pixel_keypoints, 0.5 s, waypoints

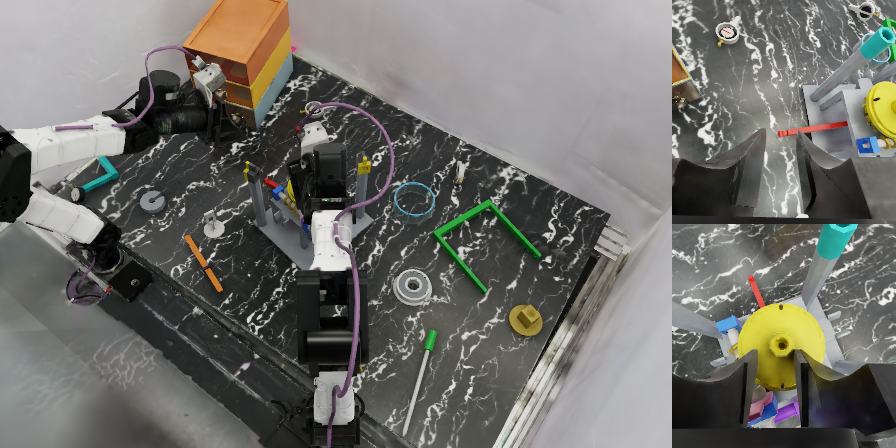R -55 -80 1163, -31 -38 87, 93 -30 20, 37. L -211 -202 1218, 81 -17 57, 56 52 -64, 30. Camera 1105, 1 -53 -85

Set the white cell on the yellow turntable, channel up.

R492466475463439476486427475 L349367500409368498396352502
